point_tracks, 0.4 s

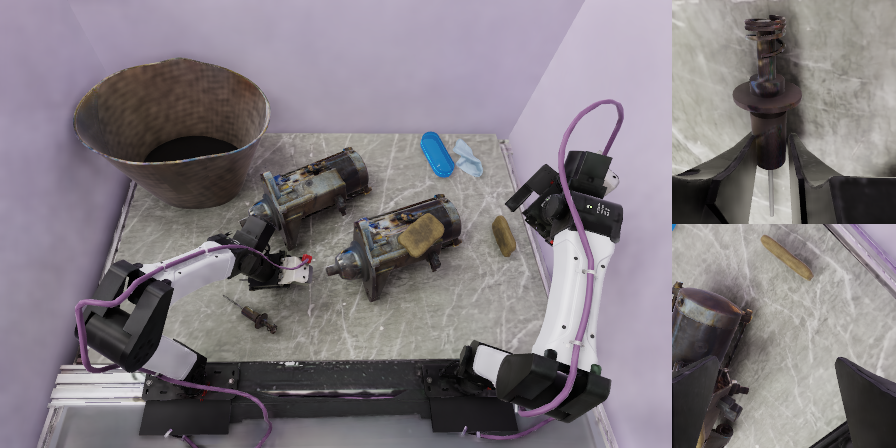R 400 -6 820, 31 -7 95, 70 69 -18, 88. L -154 140 1003, 43 36 83, -4 92 -38, 23. Camera 960, 3 -52 -86
0: (544.5, 225.4, 0.706)
1: (513.1, 203.0, 0.829)
2: (555.4, 239.6, 0.810)
10: (244.1, 267.4, 0.904)
11: (273.1, 288.9, 0.995)
12: (274.7, 272.1, 1.011)

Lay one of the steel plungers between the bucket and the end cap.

0: (524.9, 228.4, 0.707)
1: (496.4, 205.5, 0.830)
2: (538.3, 242.3, 0.811)
10: (229.6, 253.1, 0.859)
11: (262.1, 272.8, 0.954)
12: (263.0, 261.4, 0.964)
